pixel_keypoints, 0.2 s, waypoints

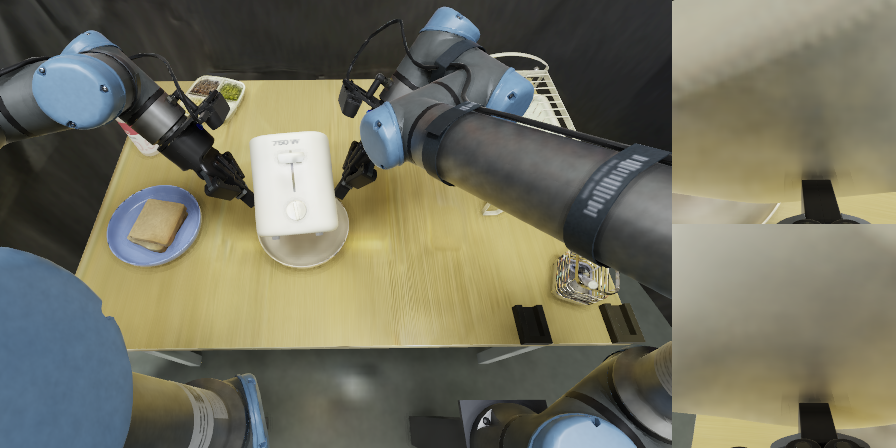R 8 -60 638, -53 71 46, -9 -59 80, 0. L -155 -45 632, 61 60 51, 9 59 -80, 0. Camera 738, 0 -47 -88

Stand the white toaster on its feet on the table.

R536365532501453494500447505 L364389532414466498415460502
